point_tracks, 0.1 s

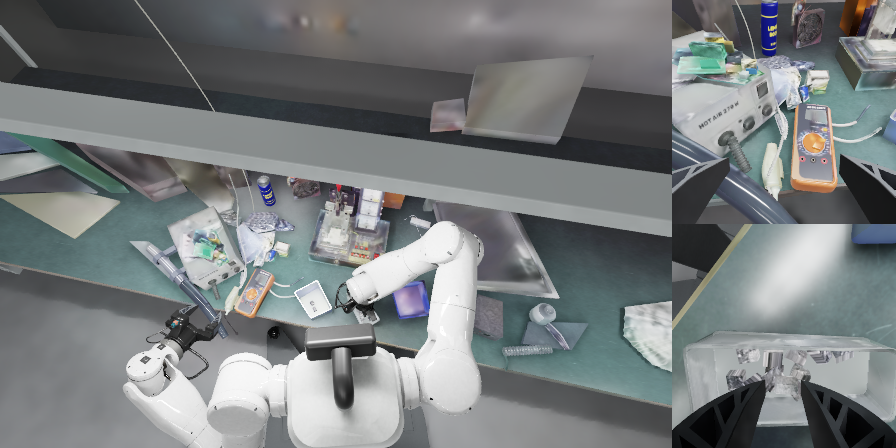R 102 304 1225, 2 49 87, -48 -76 44, 25. L -413 281 1070, 25 -40 88, 96 24 -17, 90. Camera 1273, -2 -49 -87
0: (365.6, 296.9, 1.120)
1: (367.1, 312.2, 1.215)
2: (360.7, 301.5, 1.235)
10: (182.5, 338.0, 0.964)
11: (222.6, 316.6, 1.060)
12: (192.0, 307.0, 1.079)

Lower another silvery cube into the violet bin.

0: (365.1, 297.6, 1.130)
1: (366.7, 312.8, 1.225)
2: (360.1, 301.8, 1.245)
